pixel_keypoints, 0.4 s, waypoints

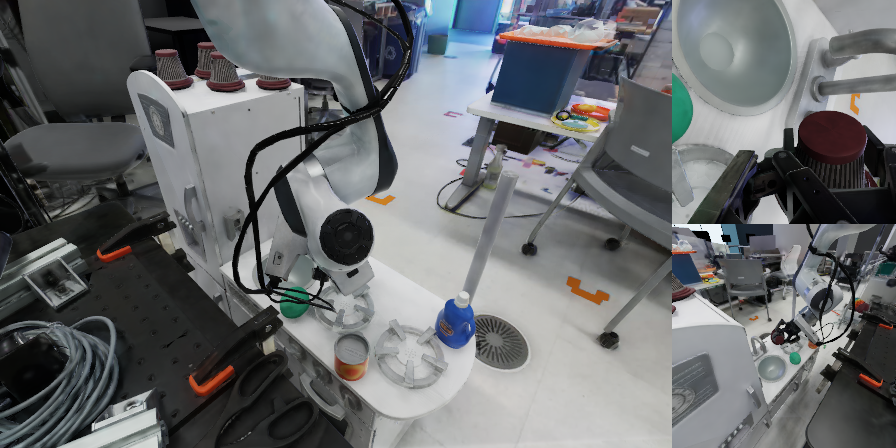R -28 53 753, -12 11 99, 20 -97 13, 52. Camera 595, 3 -81 -59

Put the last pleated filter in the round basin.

R483538543463554526472538528
